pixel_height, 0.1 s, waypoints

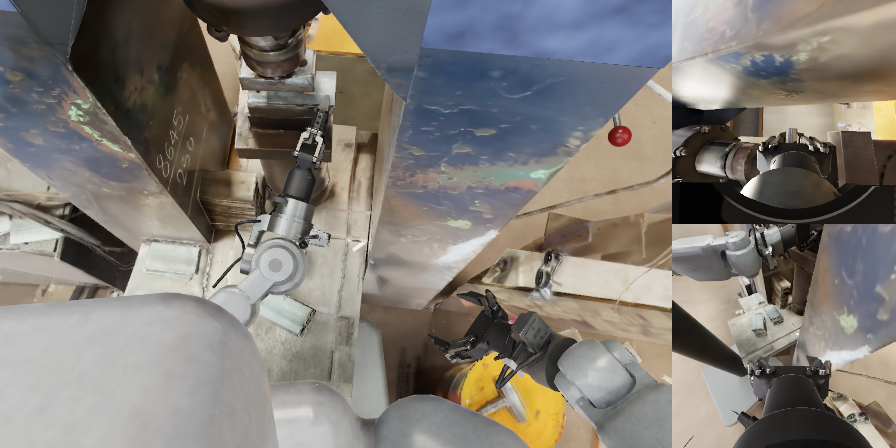R 193 936 134, -47 81 36, 61 0 79, 89. L -17 777 466, 31 -23 92, 1 97 24, 26. Camera 1192, 0 95 31, 100 0 0

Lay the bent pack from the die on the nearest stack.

R445316256500500499500 L326098418500500500501
